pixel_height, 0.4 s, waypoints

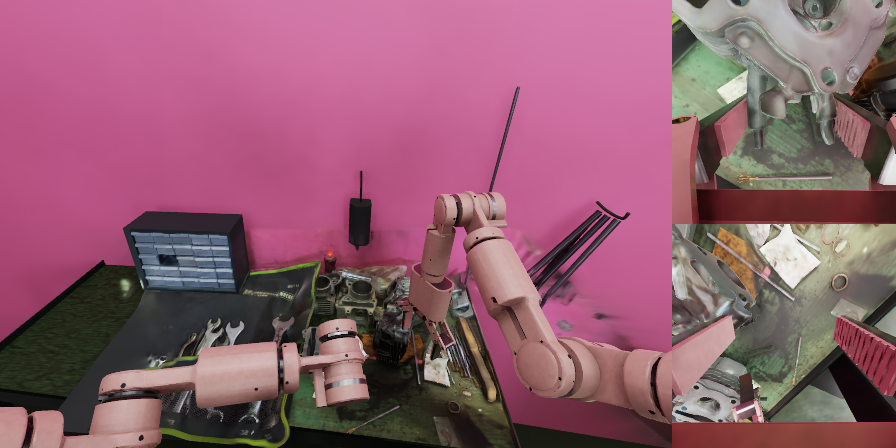R 183 579 477, 0 100 0, 49 0 -87, 81. L 14 660 456, 4 91 42, 80 -28 53, 63. Base. Camera 712, 0 50 86, 100 0 0

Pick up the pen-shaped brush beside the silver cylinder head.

R419343133 L341370069499498500459 B500500500
